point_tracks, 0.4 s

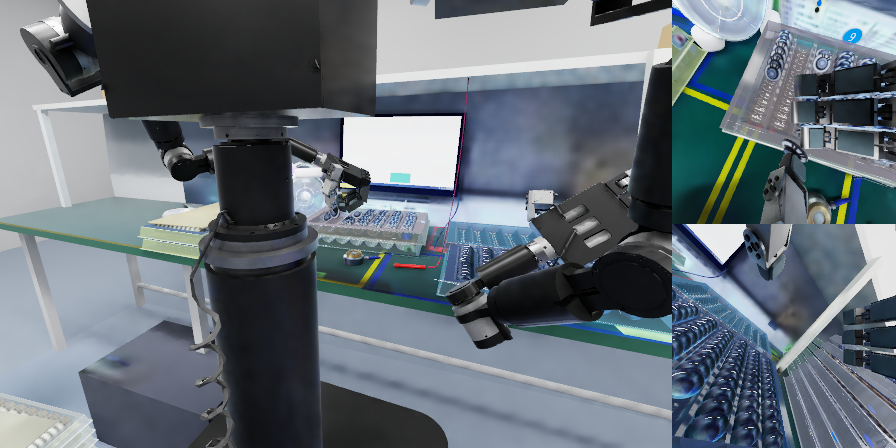R 478 -34 632, 38 9 92, -92 -9 39, 114, tips -112 -40 144, -162 -174 131, -137 -196 130, -109 -214 123. L 10 -40 1004, -41 85 34, 70 6 71, 7, tips -110 72 126, -92 91 115, -61 99 114, -41 120 109. Camera 353, -1 -96 -28
0: (595.6, 197.1, 0.521)
1: (614.7, 209.7, 0.606)
2: (534.2, 204.8, 0.658)
3: (-0.112, -0.040, 0.144)
4: (-0.162, -0.174, 0.131)
5: (-0.137, -0.196, 0.130)
6: (-0.109, -0.214, 0.123)
10: (355.1, 177.9, 0.964)
11: (342.0, 211.9, 1.014)
12: (336.2, 211.2, 0.995)
13: (-0.110, 0.072, 0.126)
14: (-0.092, 0.091, 0.115)
15: (-0.061, 0.099, 0.114)
16: (-0.041, 0.120, 0.109)

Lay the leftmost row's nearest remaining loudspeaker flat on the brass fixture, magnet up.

0: (593.9, 196.6, 0.522)
1: (613.1, 209.3, 0.607)
2: (532.9, 204.4, 0.659)
4: (-0.161, -0.173, 0.131)
10: (378.4, 192.8, 0.860)
11: (354.9, 225.4, 0.912)
12: (348.3, 222.0, 0.899)
13: (-0.111, 0.072, 0.126)
14: (-0.093, 0.091, 0.115)
